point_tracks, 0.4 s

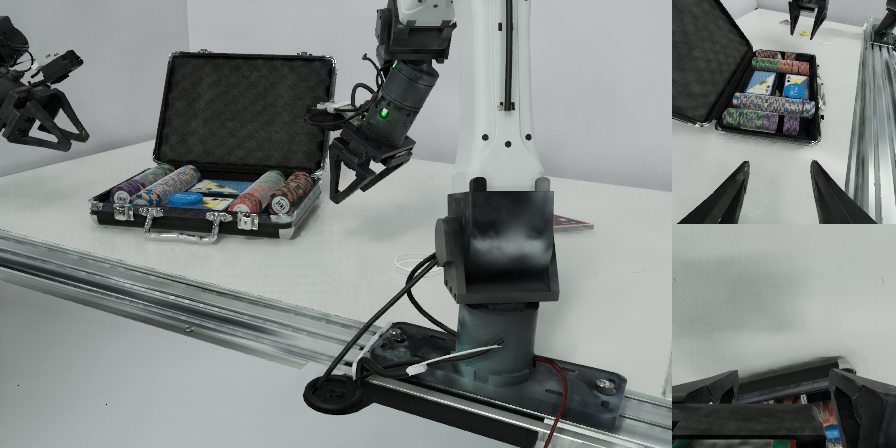R 23 -50 923, -41 75 51, -53 25 -81, 71. L -392 -127 996, 81 56 14, -6 33 -94, 61. Camera 318, 1 -95 -32
0: (392.7, 113.9, 0.862)
1: (369.1, 180.5, 0.960)
2: (335.0, 194.4, 0.886)
10: (-1.0, 90.2, 0.979)
11: (58.4, 144.1, 0.957)
12: (82.3, 132.8, 1.034)

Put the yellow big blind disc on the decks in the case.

0: (442.2, 111.7, 0.833)
1: (416.4, 176.1, 0.938)
2: (379.7, 192.2, 0.869)
10: (-1.0, 90.3, 0.979)
11: (58.3, 144.2, 0.957)
12: (82.4, 132.7, 1.034)
